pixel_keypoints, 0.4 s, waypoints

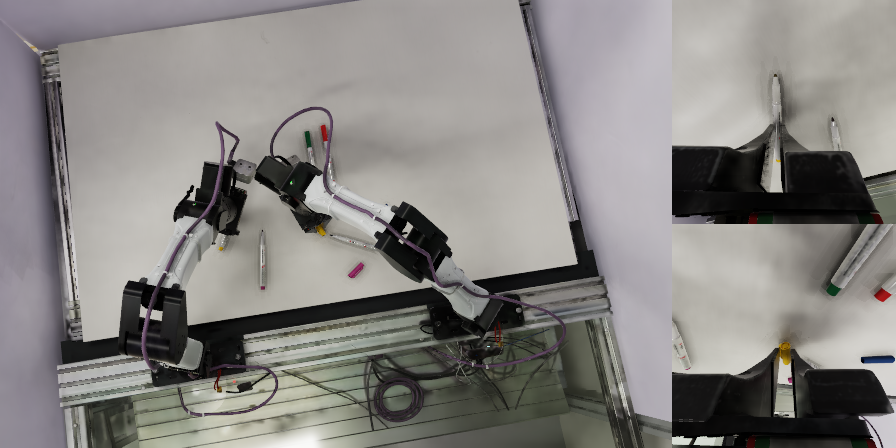R -42 1 1391, 1 18 98, 86 -51 8, 13. L -235 -6 1389, 10 -11 99, 95 31 -6, 9. Camera 1390, 0 -17 -99

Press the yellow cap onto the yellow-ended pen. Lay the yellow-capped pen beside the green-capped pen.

R504459473486487470495483472 L394514466422505466413503468
